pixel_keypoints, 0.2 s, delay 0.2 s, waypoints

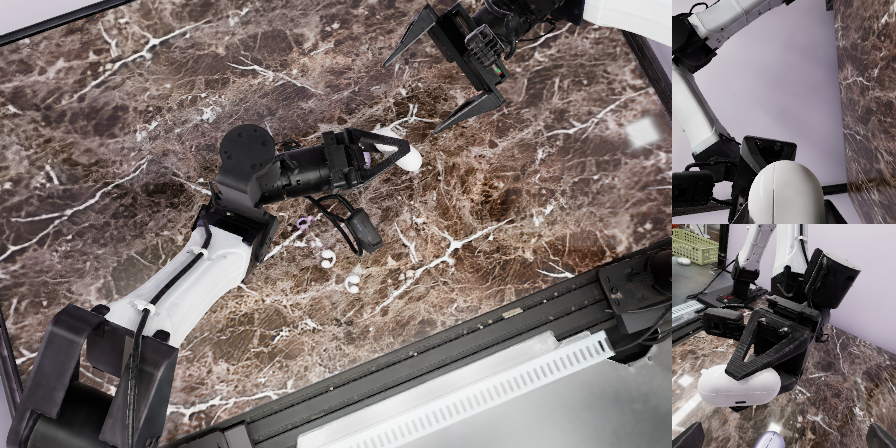R 96 -155 585, -77 64 5, -63 -75 -19, 95. L 74 -88 604, 97 -22 8, -7 5 100, 40. Camera 766, 0 -18 -98

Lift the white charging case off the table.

R647243510607402516542300520 L457425521549404508555400518
